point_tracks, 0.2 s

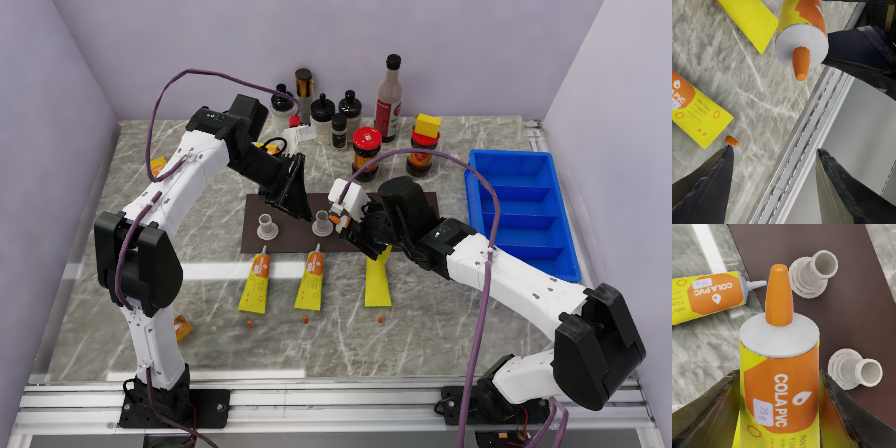R 35 12 921, -68 -9 73, 38 -89 24, 41. L -62 -24 891, 78 42 47, 47 10 -88, 48. Camera 957, 0 -53 -85
0: (402.4, 237.6, 0.834)
1: (348.2, 244.7, 0.913)
2: (359.9, 216.4, 0.928)
10: (247.8, 181.4, 0.835)
11: (310.6, 212.5, 0.861)
12: (295.8, 209.6, 0.921)

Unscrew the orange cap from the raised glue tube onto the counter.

0: (398.3, 241.4, 0.835)
1: (348.6, 240.6, 0.920)
2: (352.1, 231.3, 0.925)
10: (258.7, 184.1, 0.842)
11: (321.7, 213.8, 0.861)
12: (308.5, 210.6, 0.923)
